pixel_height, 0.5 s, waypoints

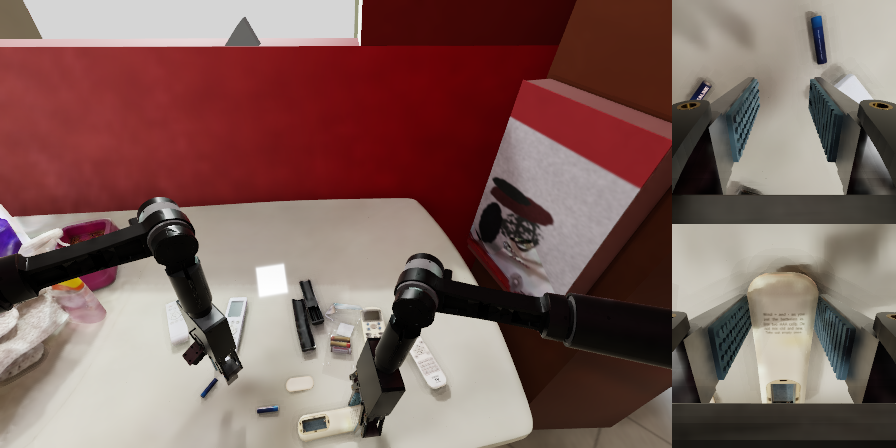R 42 710 253, -19 98 -4, 17 -1 -99, 43. L -231 651 317, -2 100 -1, -75 -1 66, 35. Base. Camera 730, 0 64 77, 100 0 0

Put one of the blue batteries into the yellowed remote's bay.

R358416020500500500457 L202376060501475498499 B500500503
